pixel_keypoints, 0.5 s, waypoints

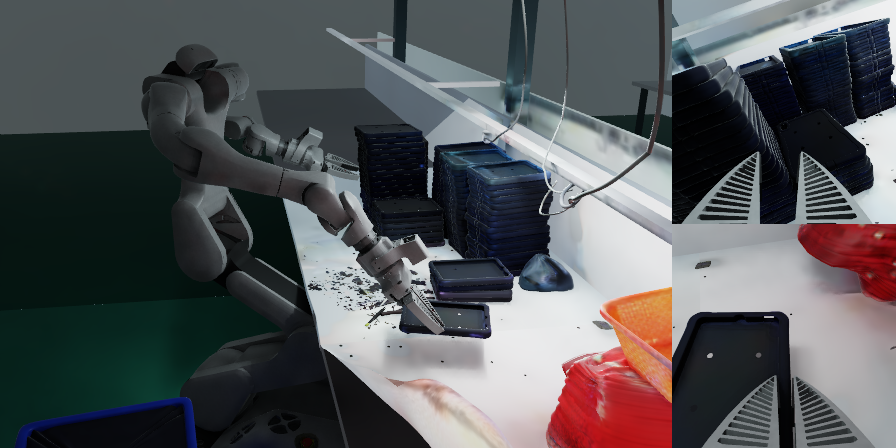R 225 227 1550, 64 75 16, -16 34 -93, 14. L 59 -169 2267, 92 29 25, 2 61 -79, 41. Camera 841, 0 -94 -34

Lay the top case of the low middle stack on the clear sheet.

R560629483594686477593693486 L484406500518432498518414502
